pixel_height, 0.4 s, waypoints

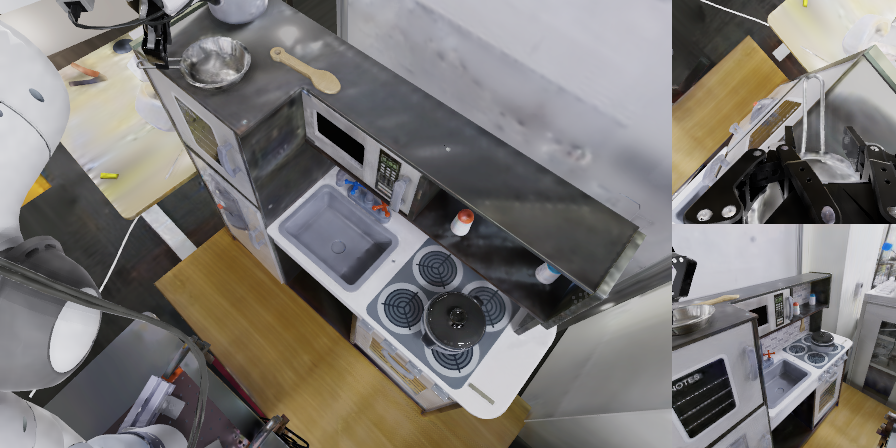R -302 529 601, -23 96 14, -3 -15 99, 47. Camera 952, 0 89 45, 100 0 0

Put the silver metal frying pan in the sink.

R166064391500500500500
